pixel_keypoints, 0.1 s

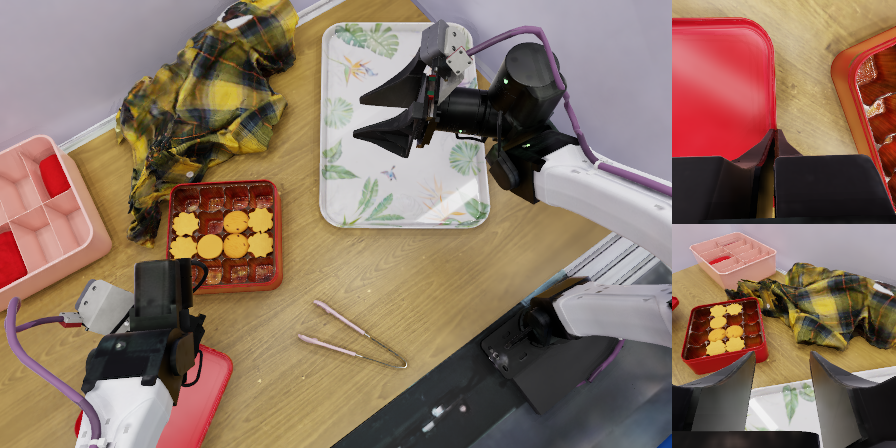R 40 -151 590, -99 -14 6, 15 -94 30, 51. L -242 172 661, -46 10 88, 34 -90 28, 2. Camera 752, -1 -29 -96

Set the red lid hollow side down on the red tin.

R617353500526368501533306499 L343687390336649410331667413
